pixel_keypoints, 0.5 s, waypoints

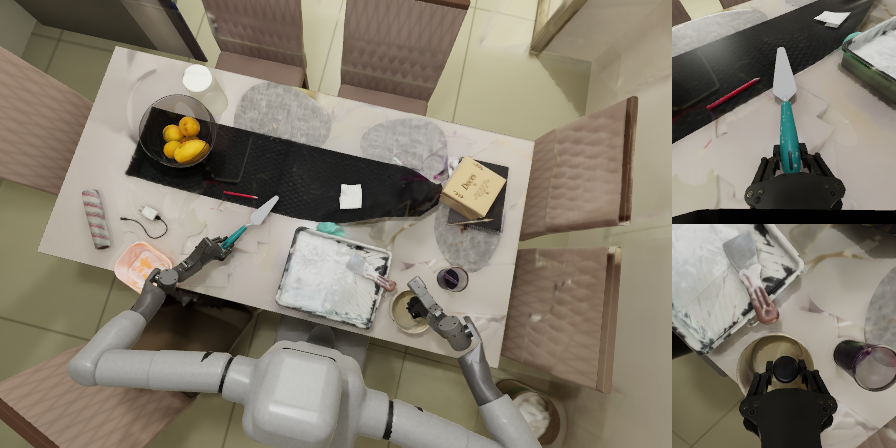R 267 261 1185, -19 -12 97, 82 -56 9, 38. L -403 69 1313, 57 -46 68, 70 71 -10, 29. Camera 1354, 0 -16 -99

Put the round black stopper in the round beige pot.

R595635500577618502581613498 L368555514395532514393526512
